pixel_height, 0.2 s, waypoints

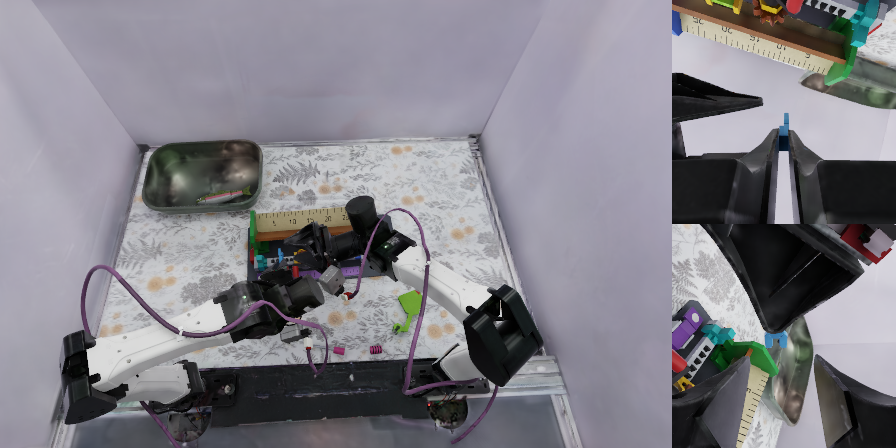R -88 740 336, -94 23 -23, -30 -91 30, 55. L -112 746 302, 5 77 64, -94 25 -24, 7. Camera 966, 1 88 48, 100 -1 0

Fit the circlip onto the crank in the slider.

R301252222498500499501 L283267220500501500493
